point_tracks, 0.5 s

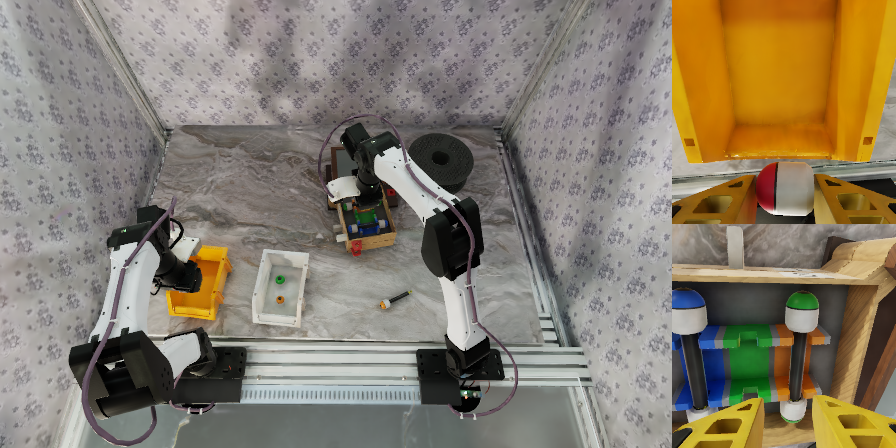R 71 -68 980, -6 35 93, -24 -91 33, 23. L -354 147 872, 1 49 87, 100 8 -5, 25. Camera 952, 0 -49 -87
0: (369.3, 177.5, 0.868)
1: (364.8, 205.8, 0.973)
2: (360.5, 191.4, 0.987)
10: (165.7, 266.3, 0.767)
11: (195.7, 286.9, 0.871)
12: (177.3, 285.2, 0.873)

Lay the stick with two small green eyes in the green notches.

0: (369.0, 179.5, 0.891)
1: (365.6, 206.5, 0.997)
2: (362.0, 192.4, 1.010)
10: (165.7, 266.3, 0.767)
11: (193.3, 286.6, 0.871)
12: (179.6, 285.4, 0.873)
